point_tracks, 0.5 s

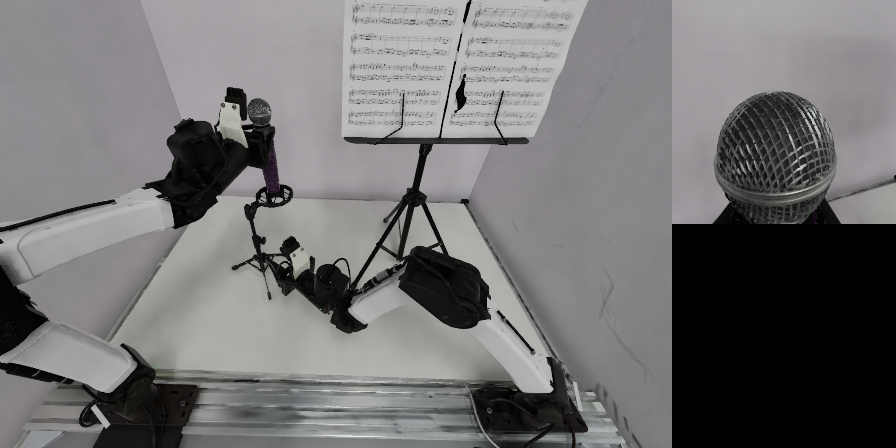R -155 85 697, -75 -53 40, -65 49 -58, 43. L -164 -210 598, 35 -71 61, 94 25 -25, 40. Camera 676, 2 -75 -66
0: (309.3, 285.1, 0.648)
1: (285.9, 250.0, 0.715)
2: (267.0, 263.6, 0.678)
10: (231.4, 160.6, 0.524)
11: (274.7, 132.6, 0.591)
12: (251.4, 128.3, 0.605)

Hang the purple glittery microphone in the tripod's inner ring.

0: (309.4, 285.0, 0.648)
1: (286.0, 249.9, 0.715)
2: (266.9, 263.7, 0.678)
10: (232.8, 161.4, 0.528)
11: (268.1, 132.9, 0.601)
12: (260.4, 131.4, 0.606)
